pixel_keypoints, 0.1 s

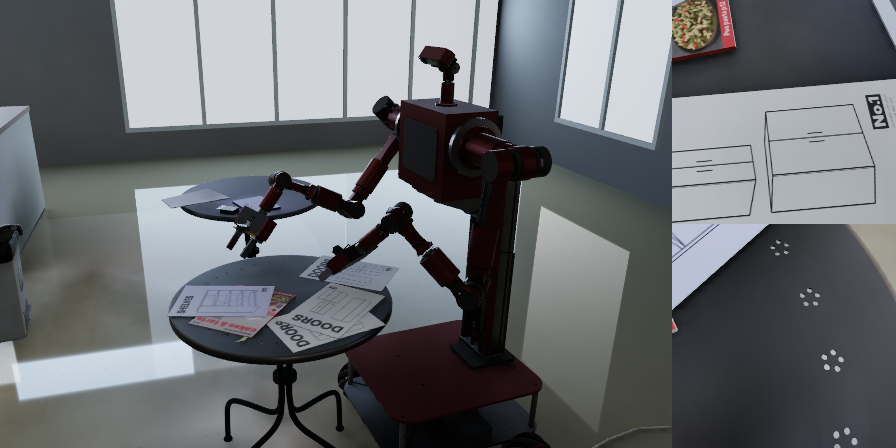R -336 89 2032, -53 84 -13, -63 -29 72, 85. L -14 149 1845, -59 53 61, 58 -26 78, 87. Camera 873, 0 -94 -34

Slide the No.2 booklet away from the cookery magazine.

R422503475413555472395542470 L512544481491568477477588464
